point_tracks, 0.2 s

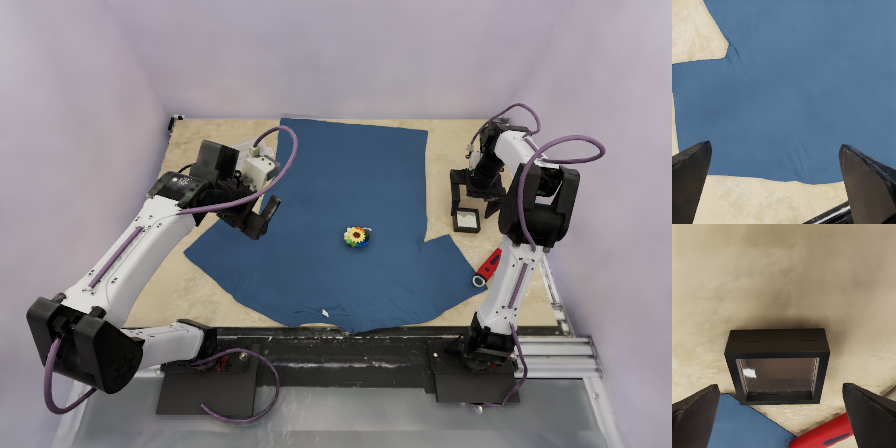R 376 -35 950, -1 53 85, 100 9 -4, 88. L -200 -14 777, 25 2 97, 82 53 -22, 89. Camera 855, 0 -48 -88
0: (486.9, 184.8, 0.848)
1: (450.8, 209.9, 0.952)
2: (489.7, 213.2, 0.948)
10: (218.2, 215.1, 0.661)
11: (267.2, 230.5, 0.765)
12: (231.0, 205.4, 0.789)

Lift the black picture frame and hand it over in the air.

0: (485.0, 186.6, 0.854)
1: (449.1, 210.1, 0.961)
2: (488.0, 213.1, 0.957)
